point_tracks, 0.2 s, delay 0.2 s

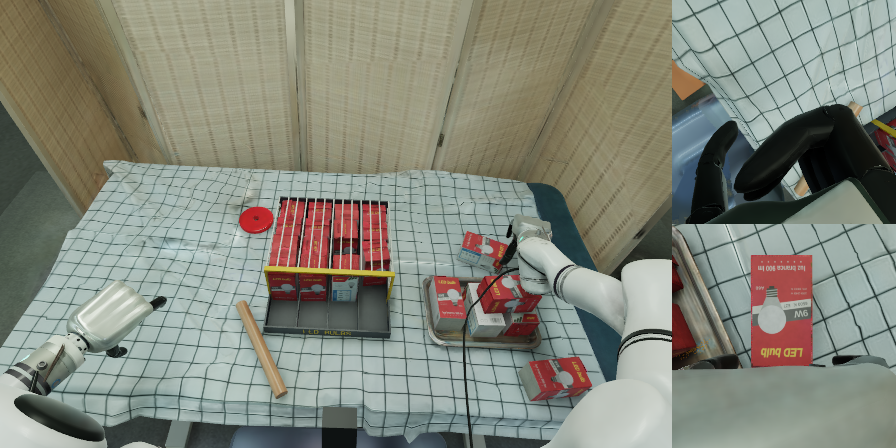R 421 60 964, -32 50 80, 43 -68 60, 83, tips -15 77 134, -25 150 140, -30 84 91, -39 83 66, -55 82 58. L -353 185 707, 6 49 87, 51 -76 40, 85, tips 2 73 138, 15 149 148, 20 81 84, 34 84 73, 49 86 63. Camera 827, 2 -66 -75
0: (543.4, 224.0, 0.868)
1: (503.3, 263.9, 0.933)
2: (510.3, 234.0, 0.995)
3: (-0.015, 0.077, 0.134)
4: (-0.025, 0.150, 0.140)
5: (-0.030, 0.084, 0.091)
6: (-0.039, 0.083, 0.066)
7: (-0.055, 0.082, 0.058)
10: (102.2, 306.0, 0.603)
11: (160.4, 302.0, 0.728)
12: (119.2, 352.5, 0.686)
13: (0.002, 0.073, 0.138)
14: (0.015, 0.149, 0.148)
15: (0.020, 0.081, 0.084)
16: (0.034, 0.084, 0.073)
17: (0.049, 0.086, 0.063)

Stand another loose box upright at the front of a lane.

0: (538.4, 228.5, 0.881)
1: (499.0, 268.6, 0.944)
2: (506.5, 237.0, 1.010)
10: (102.1, 305.9, 0.603)
11: (161.2, 300.9, 0.729)
12: (118.2, 353.5, 0.685)
13: (0.002, 0.074, 0.138)
14: (0.015, 0.148, 0.148)
